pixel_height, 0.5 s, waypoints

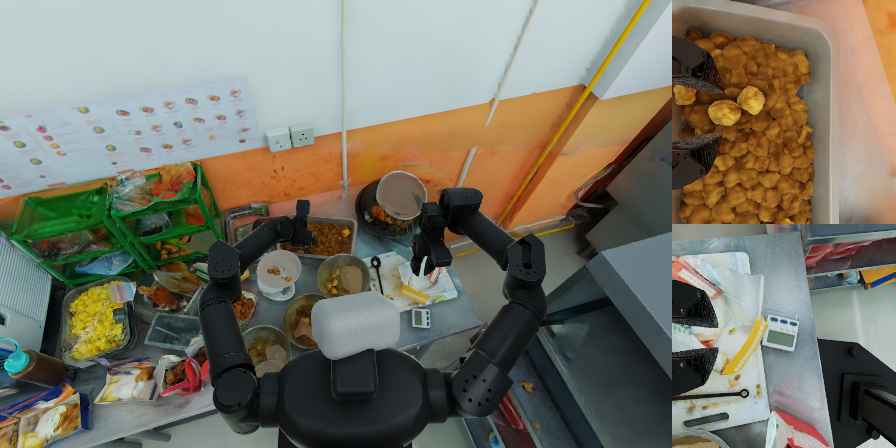R 277 1073 531, 2 97 -22, -99 0 -12, 19. L -128 1220 738, 5 91 40, 99 0 -13, 40. Camera 1268, -1 83 56, 100 1 0

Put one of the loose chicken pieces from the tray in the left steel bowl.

R421273194500500500501 L307244031500500501491
